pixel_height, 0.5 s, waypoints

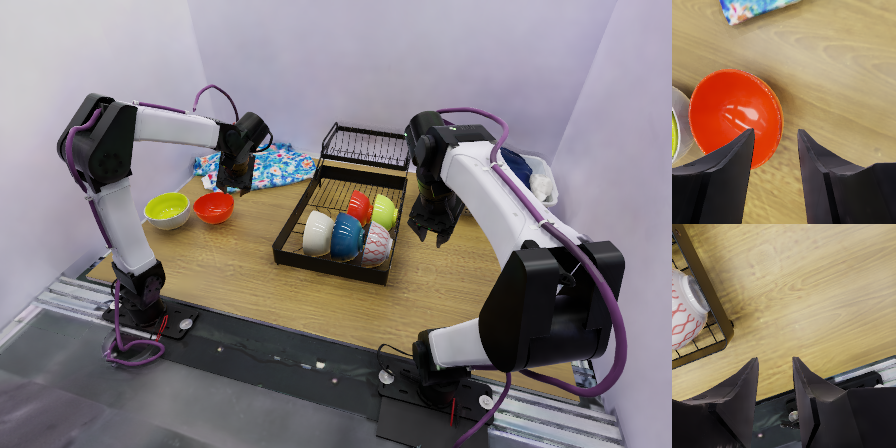R 190 459 507, 30 86 42, 82 -1 -57, 29. L -282 550 801, -27 74 62, 96 28 10, 37. Camera 652, 0 65 76, 100 0 0

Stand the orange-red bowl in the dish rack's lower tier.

R432234195503499501501 L234200061501501499499
